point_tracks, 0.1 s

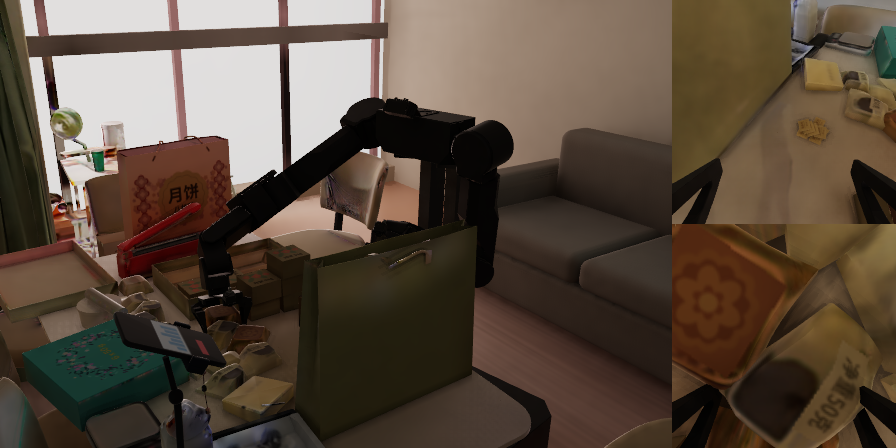R -279 265 1688, 14 99 5, -90 15 -40, 95. L 87 136 1613, -40 68 -62, -90 -15 42, 99. Base. Camera 848, 0 -94 -34
0: (218.2, 282.4, 1.682)
1: (247.1, 324.7, 1.712)
2: (202.6, 334.3, 1.665)
10: (390.1, 245.9, 1.687)
11: (349.9, 276.1, 1.638)
12: (395.6, 285.4, 1.588)
base: (0.000, 0.000, 0.000)

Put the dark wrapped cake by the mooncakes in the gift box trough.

0: (218.2, 283.2, 1.683)
1: (246.9, 325.4, 1.714)
2: (202.7, 335.0, 1.667)
10: (390.0, 245.9, 1.687)
11: (349.9, 276.1, 1.638)
12: (395.5, 285.4, 1.588)
